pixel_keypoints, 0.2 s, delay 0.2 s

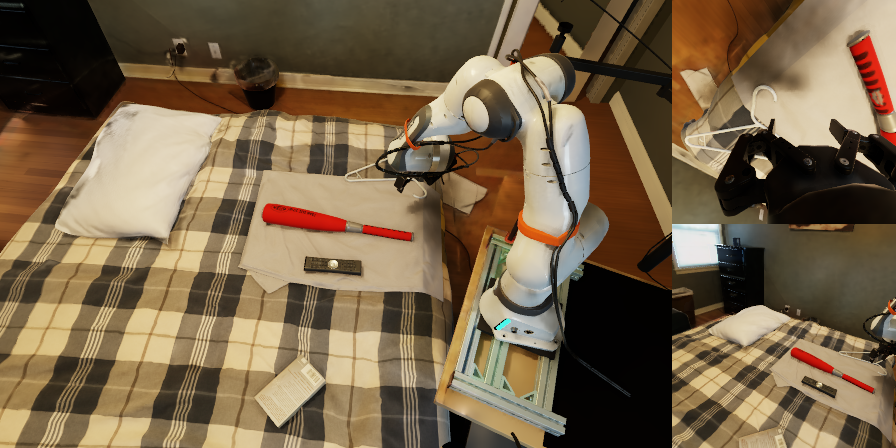R 254 -138 1431, -7 51 86, -72 56 -40, 87. Camera 1187, 0 -58 -81

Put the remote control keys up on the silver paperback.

R568422475570440480552471473
